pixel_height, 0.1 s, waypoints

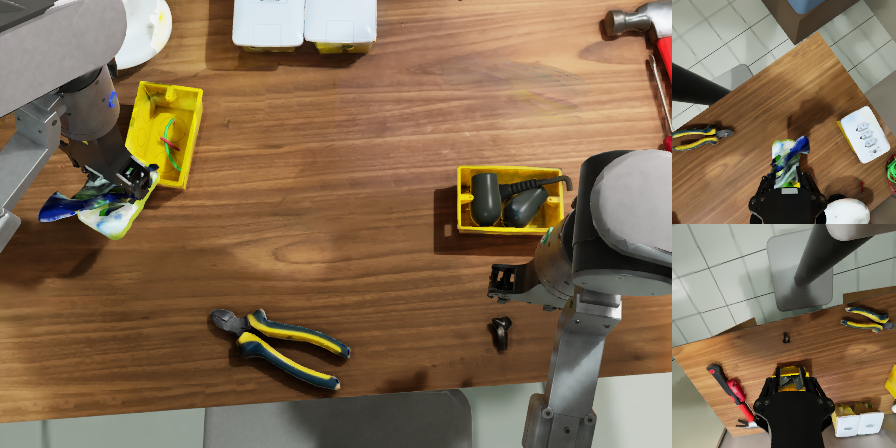R 170 706 105, 0 100 1, -98 0 19, 34. L -231 751 227, -10 98 -15, -87 -1 50, 34. Camera 850, -1 97 24, 100 1 0

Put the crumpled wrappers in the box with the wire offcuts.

R528298143500501501502 L128160099499485499466
